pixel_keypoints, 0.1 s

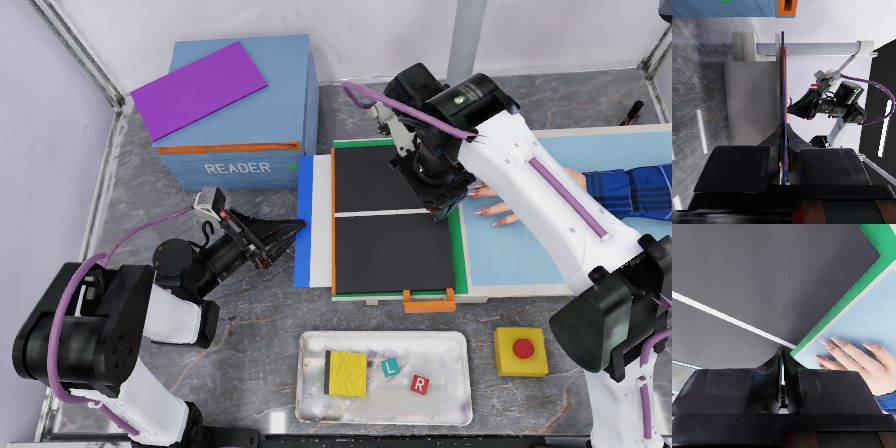R 150 -21 747, -1 29 96, 85 -51 16, 0. L -64 2 783, 75 -63 22, -10 -44 -89, 4. Camera 835, -10 -44 -89

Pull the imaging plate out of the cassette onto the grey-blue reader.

R615446540599499530609489530 L399580499457501503459509497
